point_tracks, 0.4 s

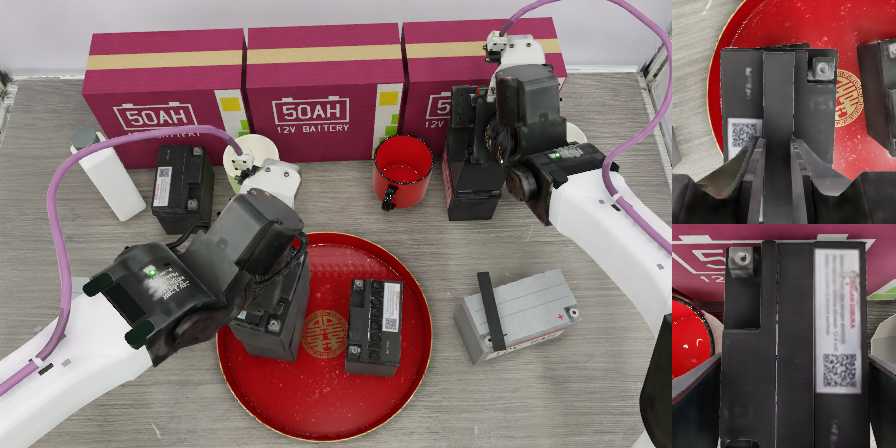R 206 -125 845, -3 -46 89, 100 -6 1, 71. L -83 59 717, 17 -19 97, 96 24 -12, 16. Camera 858, -1 -45 -89
0: (509.2, 166.2, 0.739)
1: (451.9, 135.8, 0.845)
2: (517.4, 132.2, 0.846)
10: (231.0, 307.1, 0.601)
11: (279.8, 278.0, 0.714)
12: (251.0, 270.5, 0.719)

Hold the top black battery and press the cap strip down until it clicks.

0: (504.0, 170.2, 0.758)
1: (453.1, 143.5, 0.866)
2: (507.6, 140.5, 0.867)
10: (232.2, 307.4, 0.604)
11: (273.9, 278.3, 0.719)
12: (257.9, 273.9, 0.721)
